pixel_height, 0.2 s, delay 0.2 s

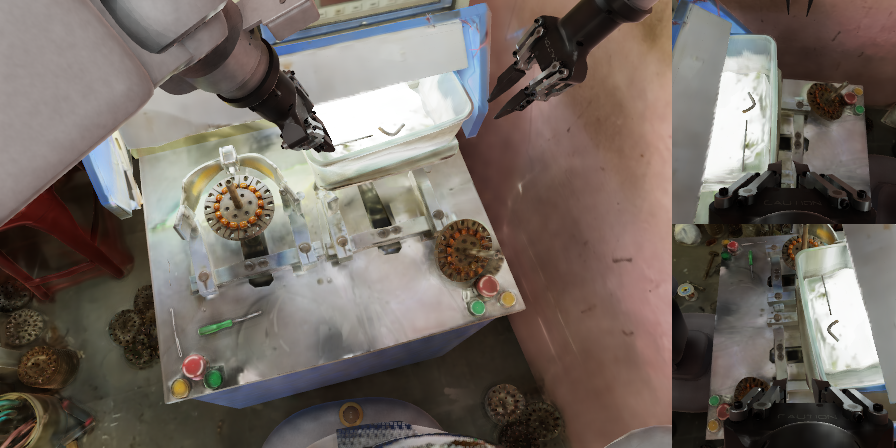R 216 516 392, -43 90 -8, -19 0 98, 28. L -10 516 331, 41 90 14, 32 0 -95, 13. Camera 845, 0 92 39, 100 0 0

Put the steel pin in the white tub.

done
